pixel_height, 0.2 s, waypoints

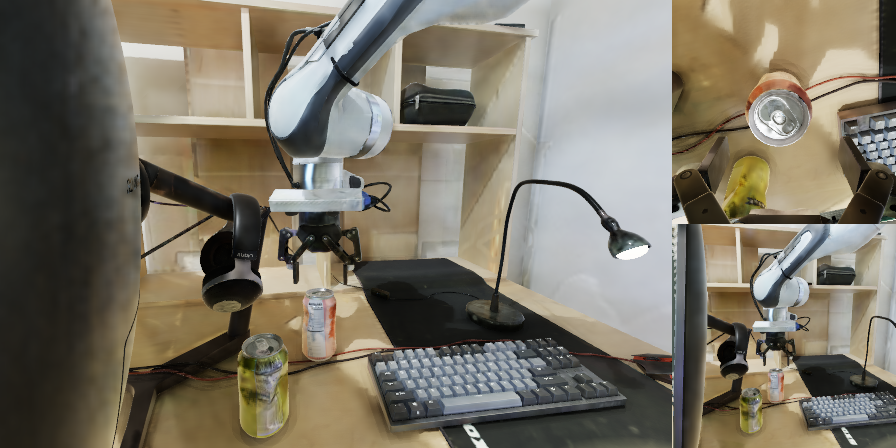R -28 194 487, 2 100 -2, 100 -2 -9, 88. Camera 338, 0 16 99, 100 0 0

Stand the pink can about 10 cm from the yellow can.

R319288133499500499499
